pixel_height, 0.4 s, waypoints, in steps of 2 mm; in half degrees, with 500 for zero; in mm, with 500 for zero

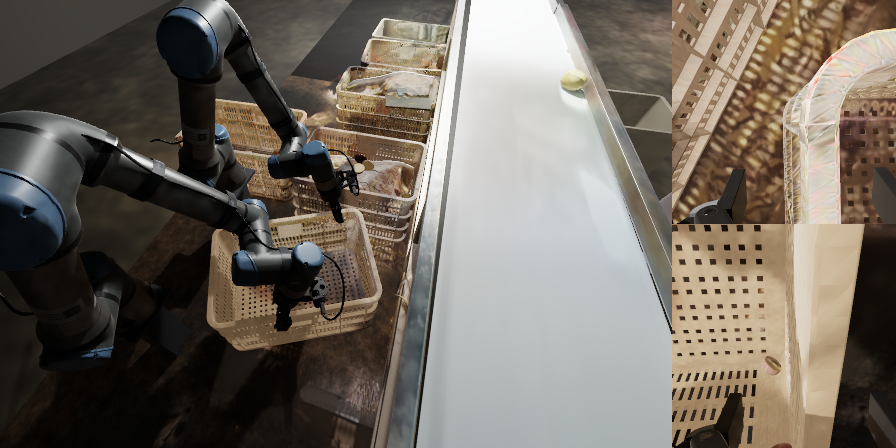R -174 866 339, -36 93 -6, 18 0 -98, 70. L 11 866 721, 24 97 4, 18 0 -98, 70. Camera 1122, 0 79 61, 100 0 0

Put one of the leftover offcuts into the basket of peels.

R275286196500500499499 L345184192500500500501
